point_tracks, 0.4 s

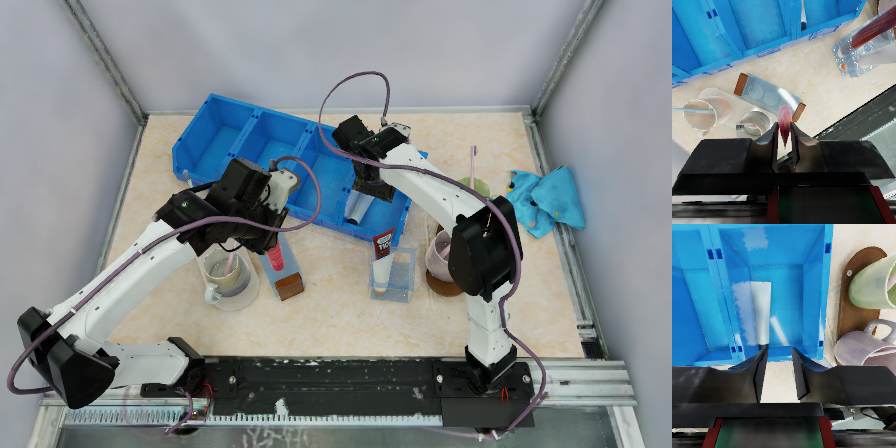R 95 -74 982, 25 0 97, 91 34 -23, 40. L -130 28 857, 36 2 93, 80 51 -31, 18. Camera 964, -3 -49 -87
0: (369.0, 187.1, 0.866)
1: (365.8, 187.2, 0.989)
2: (390.5, 195.8, 0.976)
10: (235.3, 239.1, 0.745)
11: (277.3, 243.2, 0.851)
12: (262.9, 233.3, 0.863)

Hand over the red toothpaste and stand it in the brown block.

0: (369.0, 187.1, 0.866)
1: (366.0, 187.2, 0.989)
2: (390.3, 195.7, 0.976)
10: (238.0, 240.5, 0.755)
11: (276.0, 241.7, 0.864)
12: (268.5, 236.5, 0.870)
